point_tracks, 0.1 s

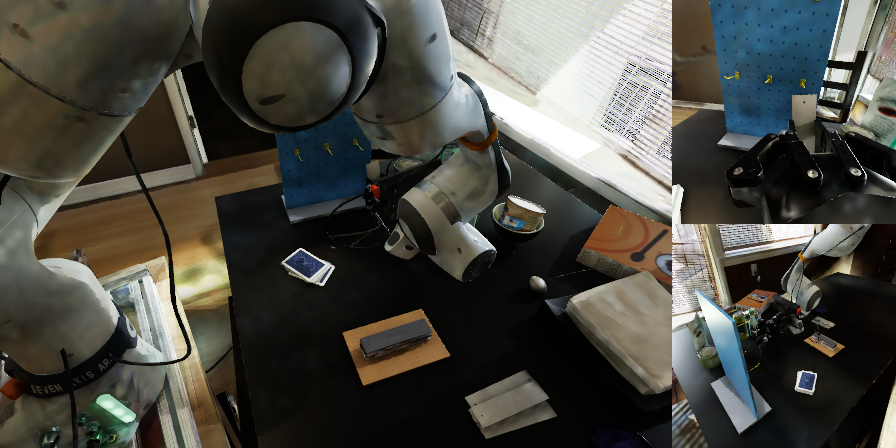R 93 -99 848, -39 -49 78, 90 -36 22, 31. Camera 626, -2 -76 -65
0: (404.1, 204.2, 0.755)
1: (366.5, 184.8, 0.843)
2: (386.0, 177.3, 0.854)

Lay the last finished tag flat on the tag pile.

0: (417.3, 206.0, 0.717)
1: (375.1, 192.4, 0.809)
2: (389.9, 183.7, 0.819)
